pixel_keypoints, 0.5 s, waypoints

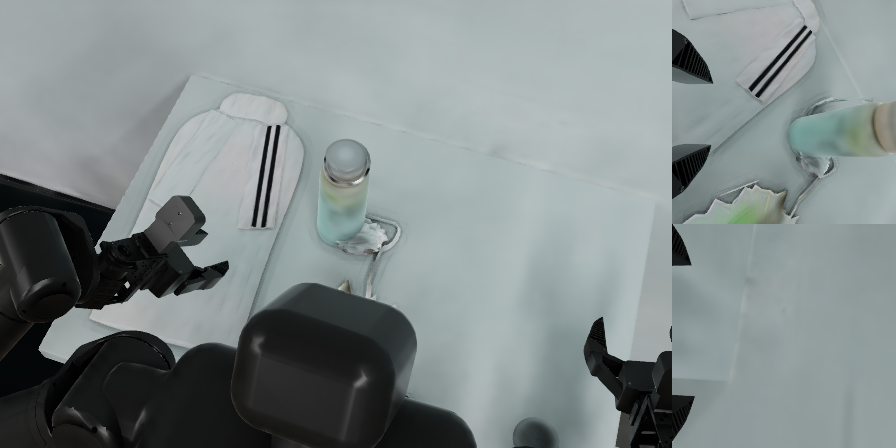R 411 128 1153, 7 -69 72, 100 5 -6, 94. L -191 44 1270, 44 -8 89, 60 76 -23, 51. Camera 2011, 0 -52 -86

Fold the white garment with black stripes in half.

L291604525336654523336592524
